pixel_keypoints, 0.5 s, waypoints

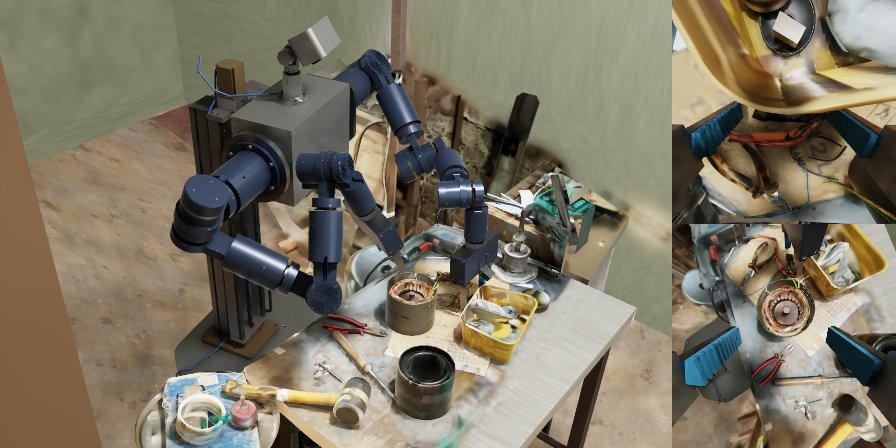R 127 75 1792, 37 63 68, 48 50 -72, 81. L 353 185 1978, 6 85 52, -64 43 -64, 81. Base. Head 5 58. Camera 1295, 0 -83 -56

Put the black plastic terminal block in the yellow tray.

R537499500544532499565564502 L637554503626625504645599501 B500500500
